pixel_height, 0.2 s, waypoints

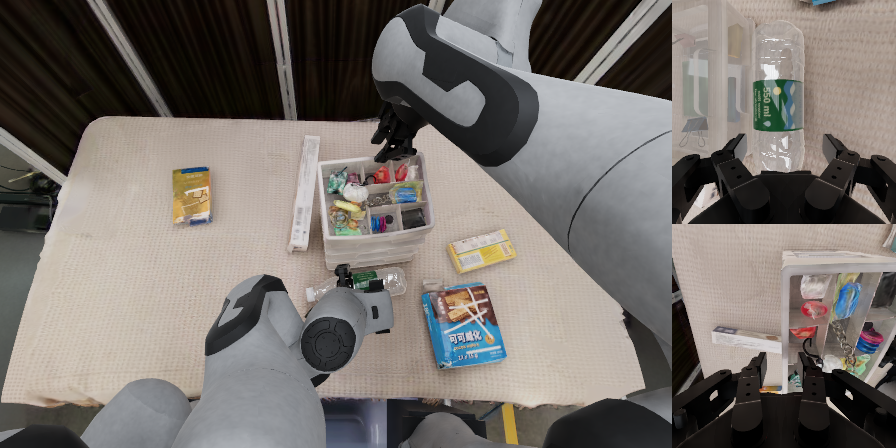R 91 577 388, -34 94 -4, 12 0 -99, 34. L 38 789 149, 13 92 37, 14 35 -93, 80. Camera 849, 1 93 37, 100 -1 0

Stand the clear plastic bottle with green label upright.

R381146272500500500501 L350290041503499502501
